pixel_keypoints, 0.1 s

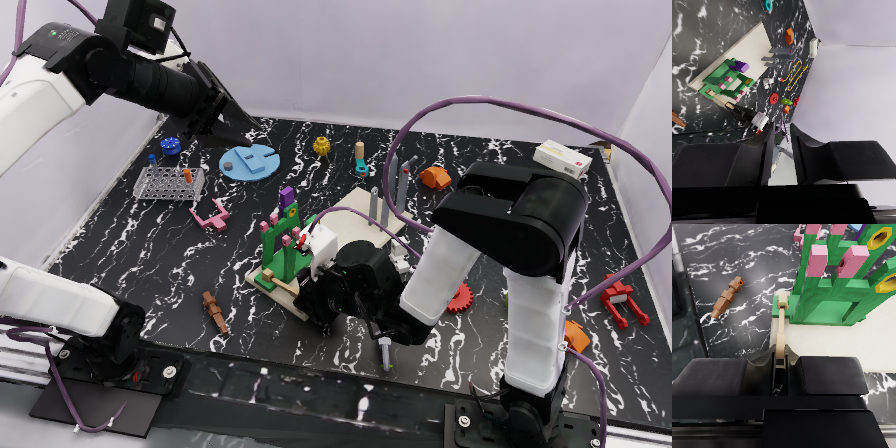R -60 125 866, -74 -11 66, 60 -54 59, 12. L -129 -135 721, 60 10 80, 59 -72 -36, 24. Camera 716, 0 -72 -69

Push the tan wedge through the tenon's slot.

R516629504459611508466600500 L339323500418343501403375499
